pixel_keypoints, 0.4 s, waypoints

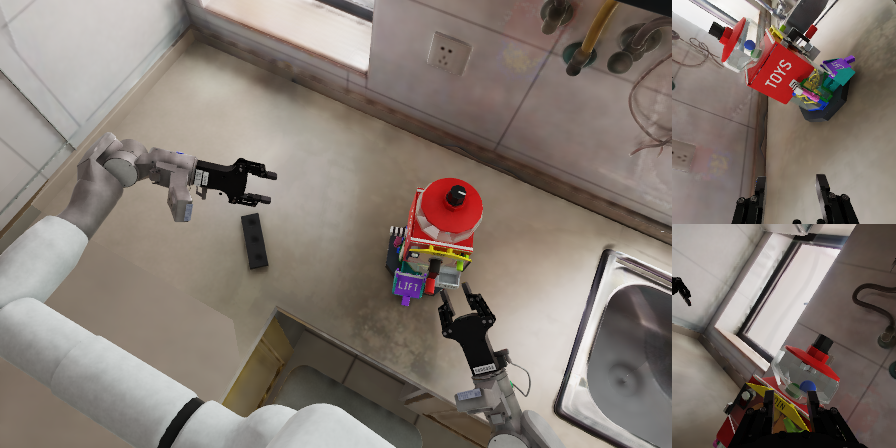R 206 119 781, -34 -93 13, 84 -36 -41, 31. L -136 -72 895, 95 19 25, -30 82 49, 47. Camera 1024, 0 -41 -91

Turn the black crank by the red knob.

R646715564607628575625619559 L370426500428469502435422499
